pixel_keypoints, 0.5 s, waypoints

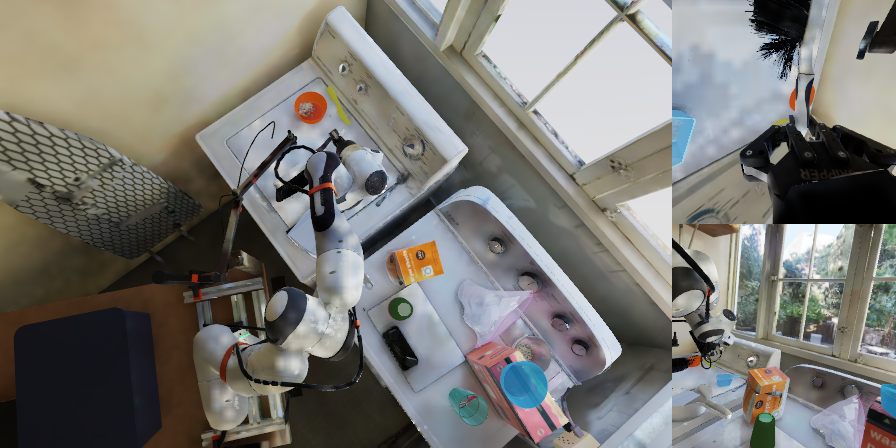R -5 -283 1280, -32 -52 79, -49 -62 -61, 26. Camera 1345, 1 -20 -98

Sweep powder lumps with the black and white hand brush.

R493392550472363510470359518
